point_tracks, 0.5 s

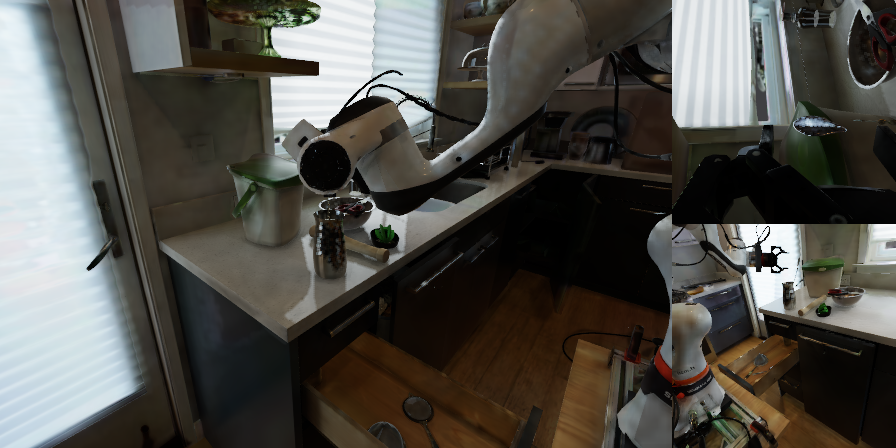R -16 -144 777, 0 -19 98, 3 98 19, 76. Camera 428, 1 -93 -36
0: (328.4, 164.2, 0.659)
1: (328.7, 142.8, 0.768)
2: (330.2, 183.7, 0.786)

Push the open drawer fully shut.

0: (327.4, 163.0, 0.662)
1: (327.8, 141.5, 0.770)
2: (329.2, 182.5, 0.789)
